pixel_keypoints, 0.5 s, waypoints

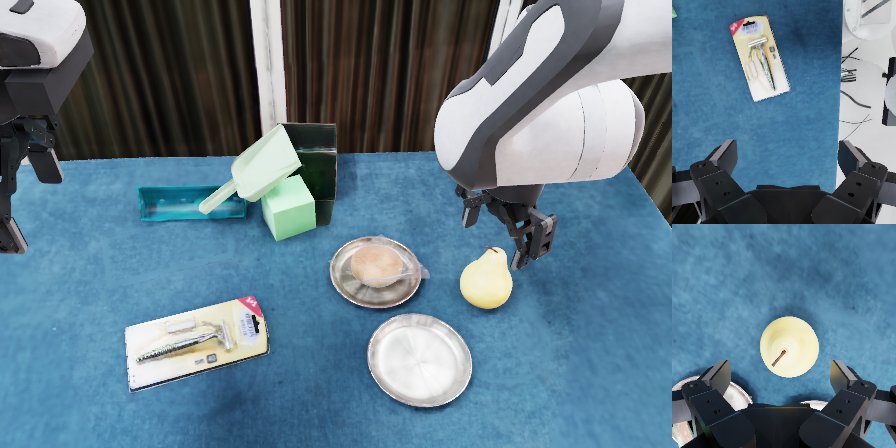R 216 25 765, 0 69 72, 55 60 -58, 85. L -273 -14 503, -3 71 70, 1 70 -71, 85. Camera 669, 2 -70 -72

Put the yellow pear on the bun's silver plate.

R685432491636499489690567493
